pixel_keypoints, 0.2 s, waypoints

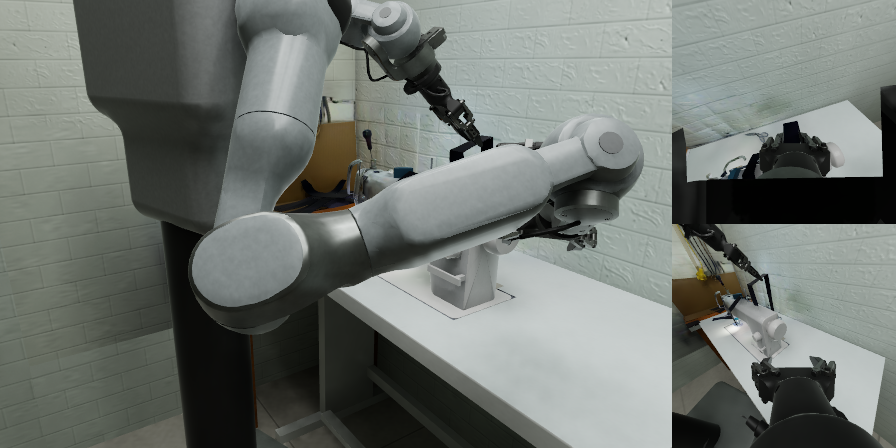R 320 34 782, 20 32 93, 97 9 -23, 89. L 287 -174 1025, 66 60 46, 27 37 -89, 40. Camera 483, 0 -95 -31

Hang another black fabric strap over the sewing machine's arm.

L591334476630403482616393477
